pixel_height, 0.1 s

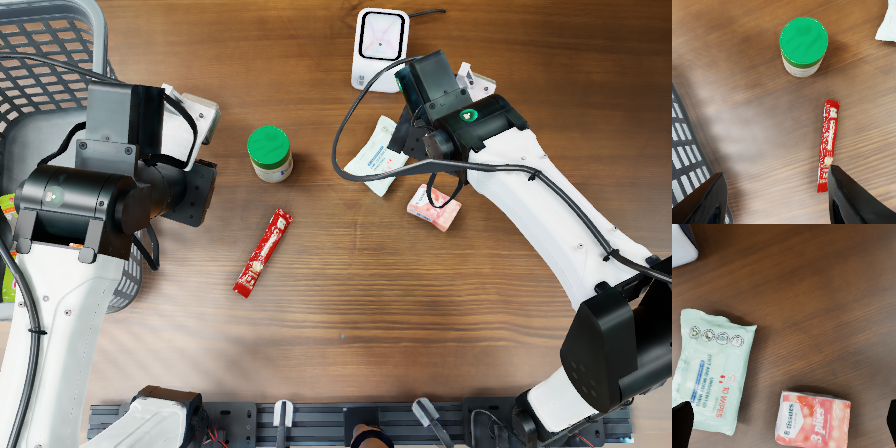R 151 755 355, 13 90 41, 92 4 -38, 101. L -181 636 259, 8 88 46, 94 9 -33, 48. Camera 904, -1 95 30, 100 1 0

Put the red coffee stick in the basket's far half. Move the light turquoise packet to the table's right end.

R425140141493506506500 L211193225491505497499
